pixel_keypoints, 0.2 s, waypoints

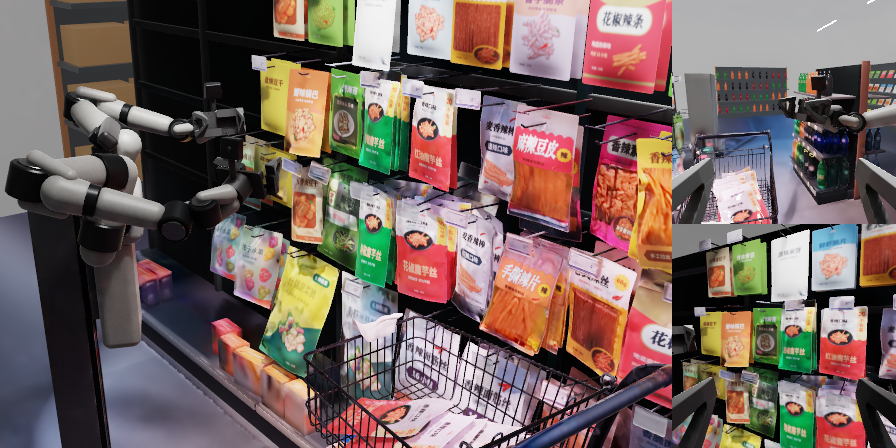R -164 -137 1629, 36 -62 70, 93 14 -35, 89. L -285 -265 1958, 37 3 -93, -92 14 -36, 89. Base. Camera 1768, 0 -94 -34

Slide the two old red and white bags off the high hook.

R398453500401400500447408500 L379352500370349501409343499 B510498510
